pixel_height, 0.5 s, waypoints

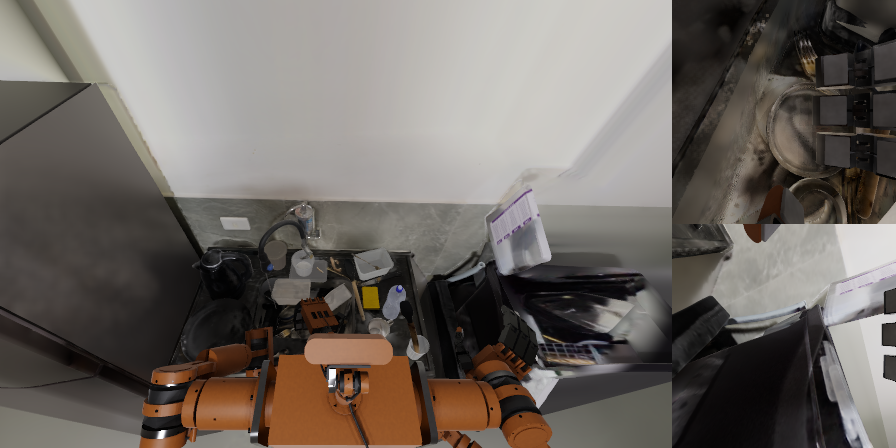R 518 943 365, 1 61 79, -100 3 0, 114, tips -129 -30 147, -227 -163 111, -204 -195 107, -176 -221 96. L -46 1218 474, -9 91 -41, -95 5 32, 43, tips -133 60 128, -137 109 124, -112 135 125, -87 159 115. Camera 1258, 2 74 68, 100 -3 0

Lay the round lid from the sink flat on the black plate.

R476332315500500499500t500500500i500500500m500500500r500500500 L315329059511496509524t500495504i475523503m476524502r478523501
